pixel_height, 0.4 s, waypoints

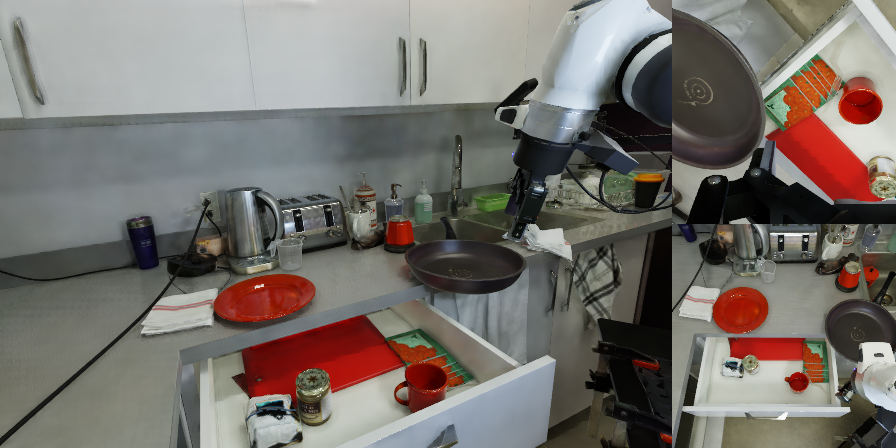R 307 170 569, -13 94 31, -38 24 -89, 89. Camera 573, -2 25 97, 100 7 0

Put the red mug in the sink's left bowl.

R493243373500500500487
